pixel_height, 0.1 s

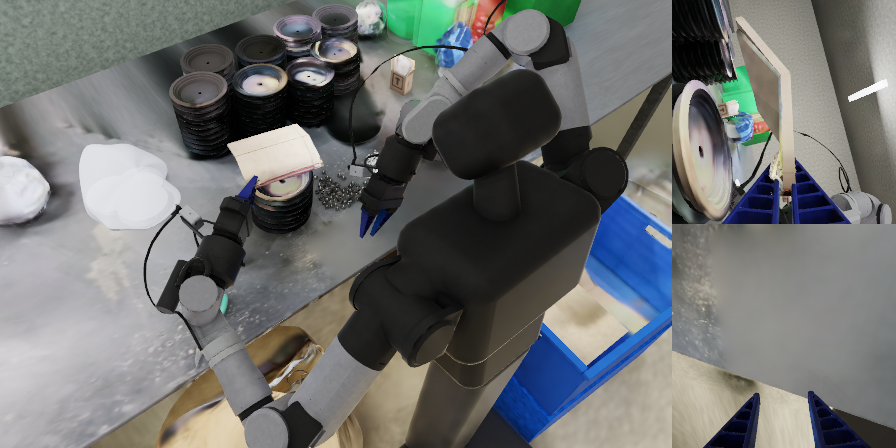R 70 931 732, -39 86 -31, 68 50 53, 37. L -174 756 731, 23 -17 96, 9 -98 -20, 10. Camera 987, 0 78 63, 100 0 0

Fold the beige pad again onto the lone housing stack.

R367233056500500500501 L258192203499500499490
